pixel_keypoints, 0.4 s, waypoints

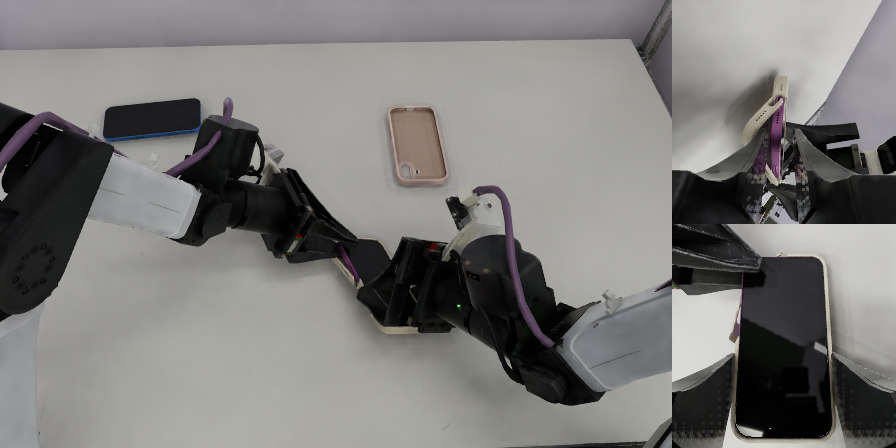R 68 81 760, -55 -31 78, 80 9 60, 75. L 6 20 799, 78 13 61, 50 -73 -47, 21. Camera 707, 2 -58 -81

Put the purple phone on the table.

R625667500530599506580603496 L424509502509513505502531493
